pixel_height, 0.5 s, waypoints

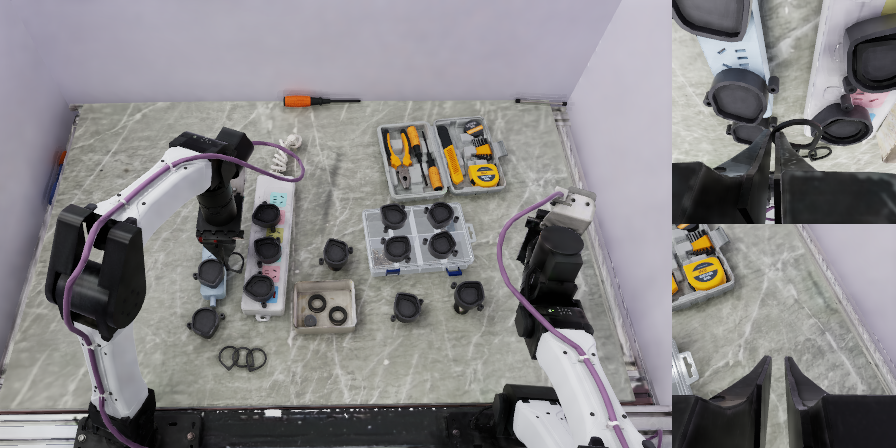R 370 812 470, 36 29 89, 93 -7 -36, 11. L -190 887 459, -3 100 0, 100 3 0, 4. Camera 976, 1 86 51, 100 -1 0

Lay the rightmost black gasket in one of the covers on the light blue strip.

R544231164499499500499 L209223094500503501496
